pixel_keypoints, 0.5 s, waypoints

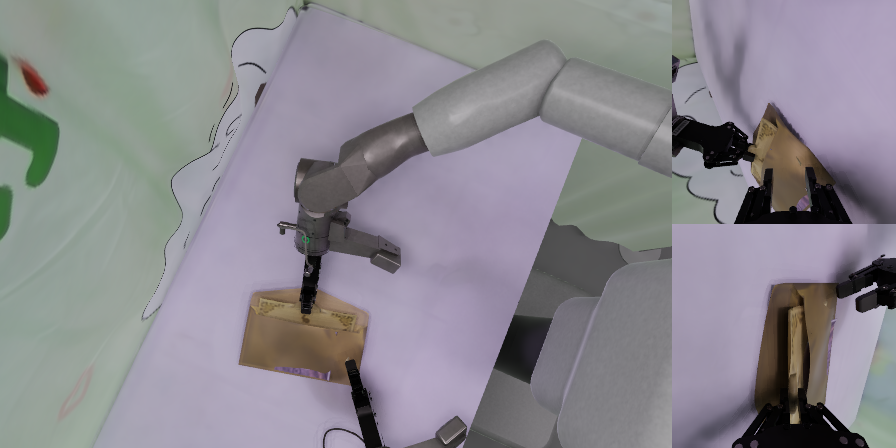R -51 146 903, -13 79 60, -12 58 -80, 9. L 30 258 874, -23 -69 68, 15 67 73, 35. Camera 939, 0 -15 -99

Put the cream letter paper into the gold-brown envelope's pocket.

R478559507473627503470639511 L537825503521735506516711502
